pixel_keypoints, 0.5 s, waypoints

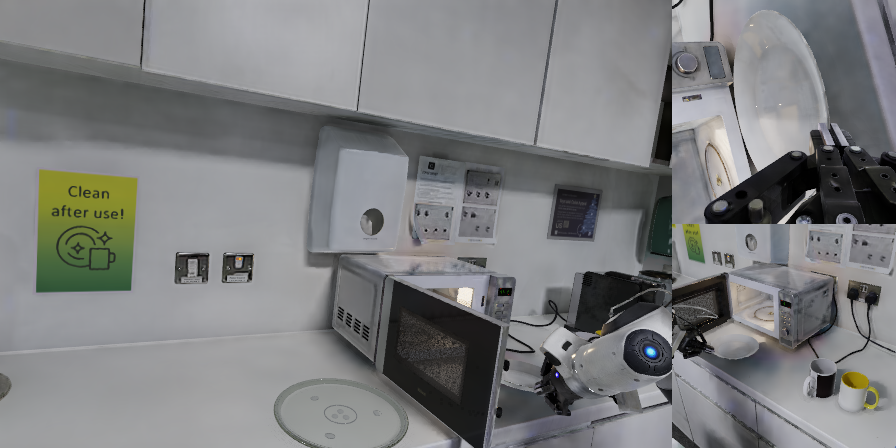R 450 364 919, -6 50 86, -9 86 -51, 3. Camera 474, 11 -99 -10

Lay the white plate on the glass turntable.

R731730502701740500703751503
